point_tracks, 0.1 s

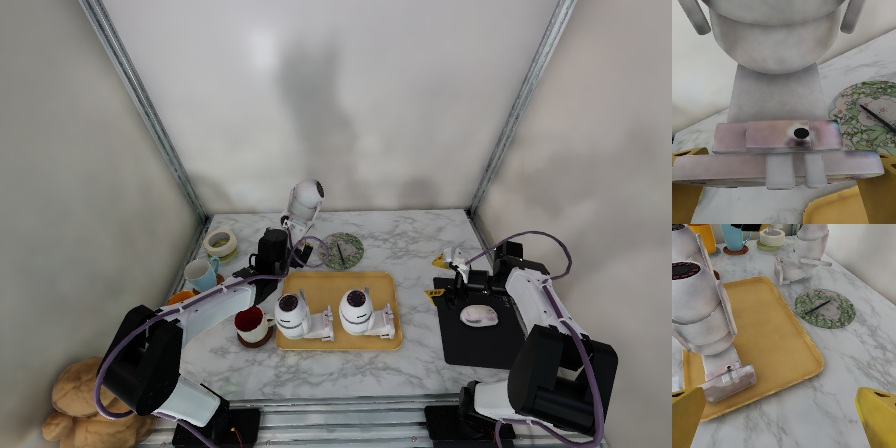R 257 145 741, -80 3 60, 41 -70 58, 93. L -137 44 838, 10 -40 91, 91 40 8, 88. Camera 841, -2 -69 -72
0: (481.5, 282.3, 0.669)
1: (427.1, 295.9, 0.708)
2: (435.9, 261.5, 0.773)
10: (279.8, 258.9, 0.728)
11: (307.3, 245.6, 0.842)
12: (274.5, 231.5, 0.833)

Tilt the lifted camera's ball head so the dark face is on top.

0: (486.2, 278.4, 0.661)
1: (429.8, 288.7, 0.702)
2: (440.8, 255.5, 0.766)
10: (289.6, 252.0, 0.723)
11: (311.4, 232.0, 0.827)
12: (291.0, 222.3, 0.819)
